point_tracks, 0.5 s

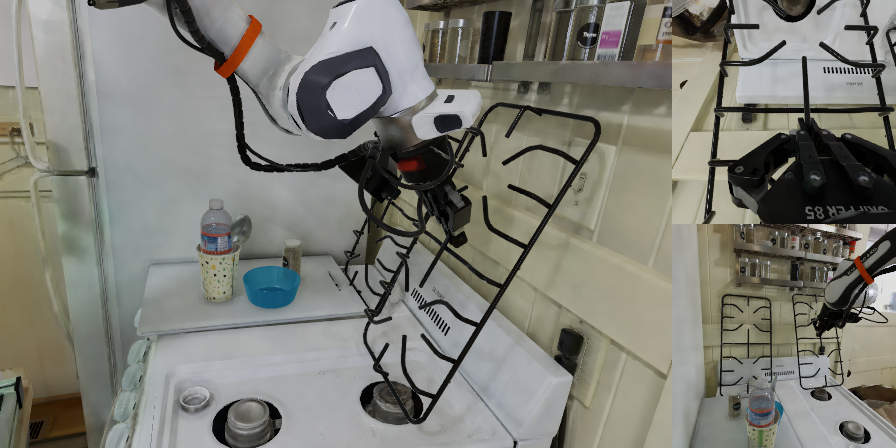R 176 18 653, 43 79 43, -27 -34 90, 8. Camera 504, 7 -94 -33
0: (428.2, 166.7, 0.601)
1: (461.4, 240.0, 0.640)
2: (451.8, 233.0, 0.665)

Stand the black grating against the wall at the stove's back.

0: (456.9, 182.4, 0.614)
1: (493.0, 247.0, 0.658)
2: (485.0, 241.8, 0.676)
